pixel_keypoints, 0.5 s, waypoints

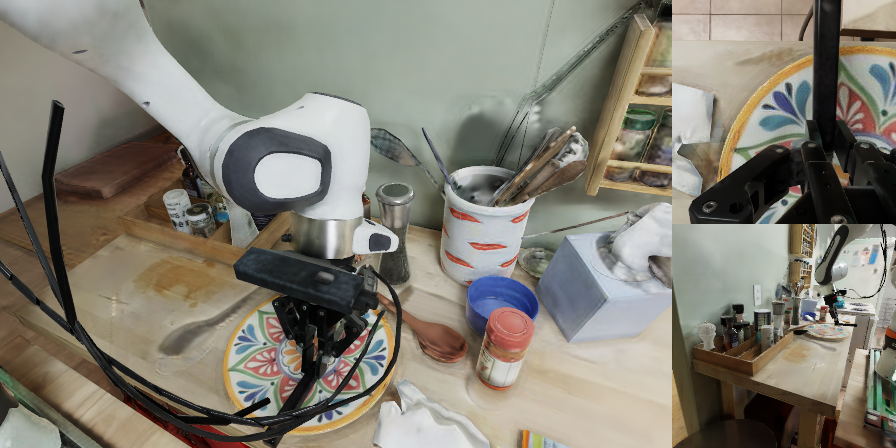R -29 191 531, -9 96 27, -89 -20 41, 17. Camera 528, -8 -81 -58

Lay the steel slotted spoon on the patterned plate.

R494607536493724547481717532
